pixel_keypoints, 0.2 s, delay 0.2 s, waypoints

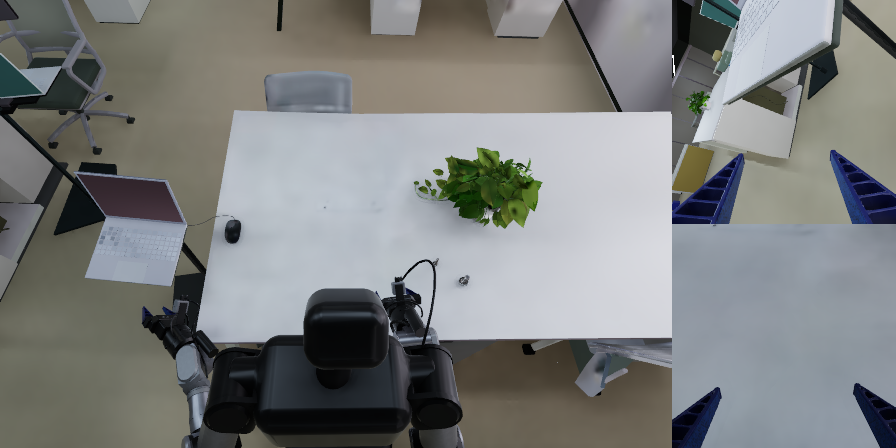R 200 243 1326, -14 -41 90, 99 -14 10, 103. L -629 294 1260, -69 -48 55, 52 20 83, 71. Camera 1379, 1 -49 -87

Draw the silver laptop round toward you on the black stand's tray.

L320661512316623502297621506
